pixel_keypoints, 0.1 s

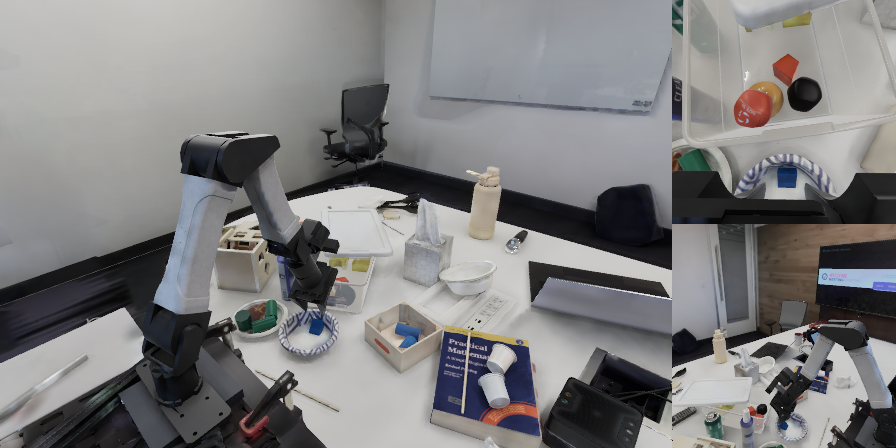R -55 215 911, 22 57 79, 92 14 -36, 47. Camera 663, -4 -90 -44

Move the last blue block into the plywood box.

R464601503466627502490636502
